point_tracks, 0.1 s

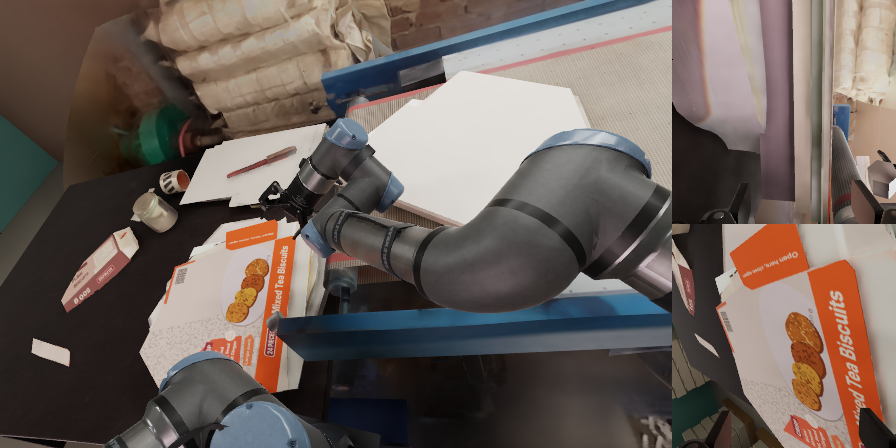R -139 9 960, -54 60 59, 82 55 19, 88. L -161 383 900, 18 -70 70, -33 -71 -62, 71. Camera 899, -35 -59 -73
0: (302.6, 195.6, 0.889)
1: (259.2, 215.4, 0.950)
2: (296.9, 239.7, 0.970)
10: (246.8, 451.1, 0.816)
11: (255.5, 383.9, 0.871)
12: (273.3, 401.8, 0.928)

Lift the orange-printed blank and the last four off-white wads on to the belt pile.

0: (302.5, 195.5, 0.889)
1: (259.1, 215.3, 0.949)
2: (296.8, 239.6, 0.970)
10: (248.5, 444.8, 0.823)
11: (257.0, 378.5, 0.878)
12: (274.6, 396.7, 0.935)
